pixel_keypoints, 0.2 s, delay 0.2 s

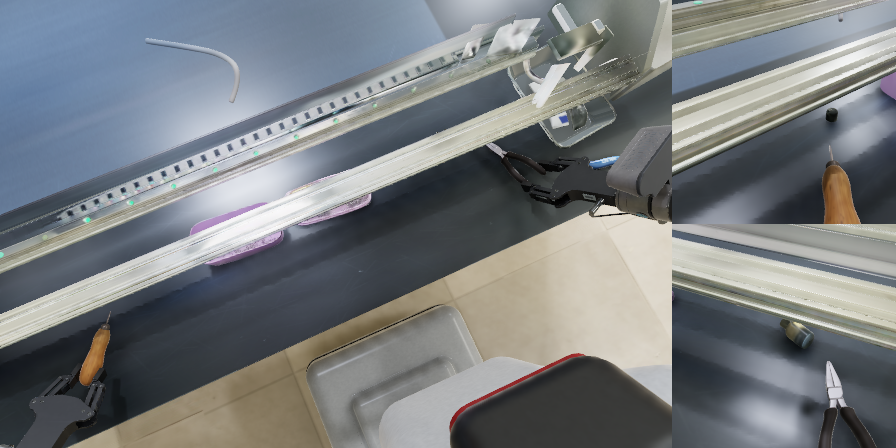R 339 -78 711, -47 -24 85, 67 -73 16, 43. L -374 229 643, 15 -60 78, 98 19 -3, 27. Camera 716, 0 -20 -98

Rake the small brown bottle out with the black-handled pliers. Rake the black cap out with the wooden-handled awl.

R762445513684440512702409508 L208814508272704513252698512
